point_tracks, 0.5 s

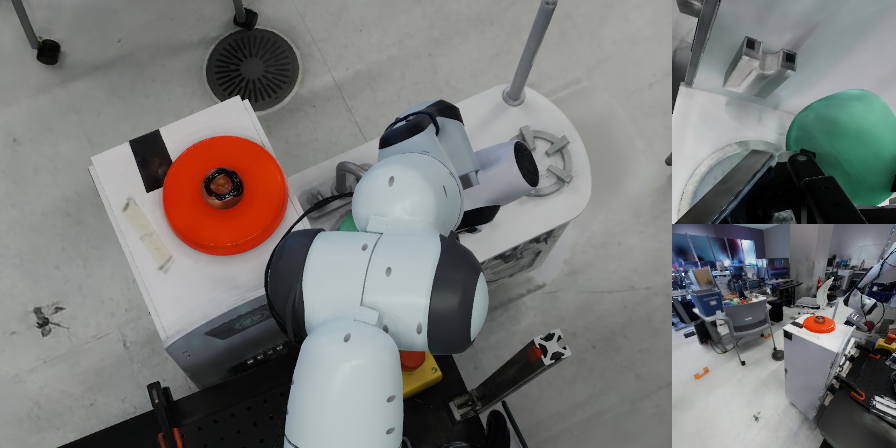R 35 12 1568, -67 28 69, -50 -85 -14, 39. Camera 1308, 0 -32 -95
0: (411.3, 210.2, 1.486)
1: (366.9, 246.9, 1.573)
2: (348.8, 215.9, 1.564)

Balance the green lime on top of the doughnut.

0: (415.5, 185.2, 1.349)
1: (360.4, 216.7, 1.433)
2: (353.6, 204.8, 1.430)
